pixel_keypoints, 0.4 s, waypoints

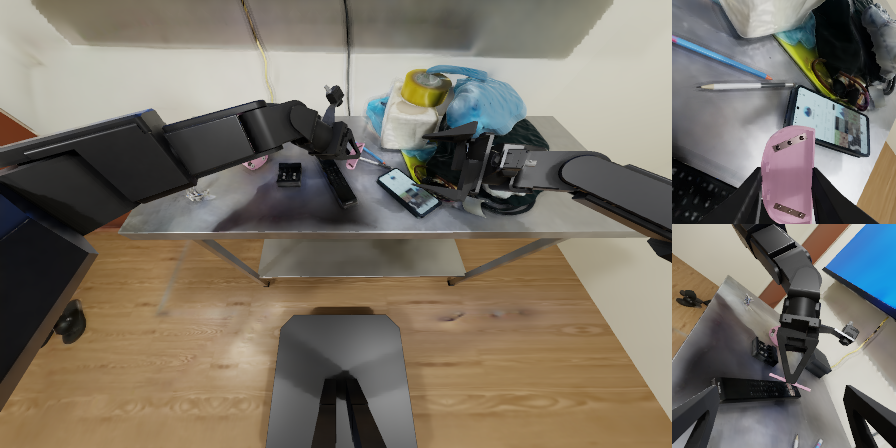R 167 -118 355, -98 -15 13, 11 -97 -22, 84. L 39 -173 465, 72 10 68, 64 26 -72, 32. Base. Camera 423, 0 -50 -87

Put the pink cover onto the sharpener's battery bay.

R621414614558443559570357554 L465373490517395463507396456 B500500501
